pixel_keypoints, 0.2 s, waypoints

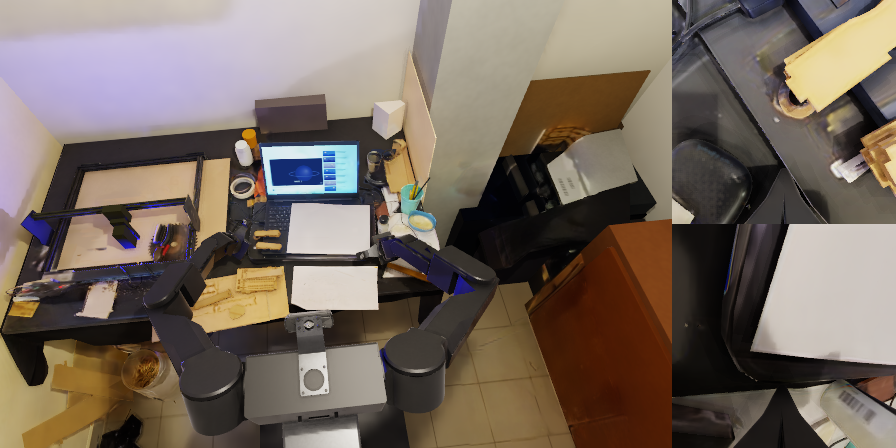R 158 87 1476, -13 7 99, -29 -96 3, 0. L -334 86 1507, 25 12 96, 82 49 -28, 0. Camera 1335, -3 -52 -85

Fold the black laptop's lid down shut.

R542548491532555490530547490 L402527499422533498418528498
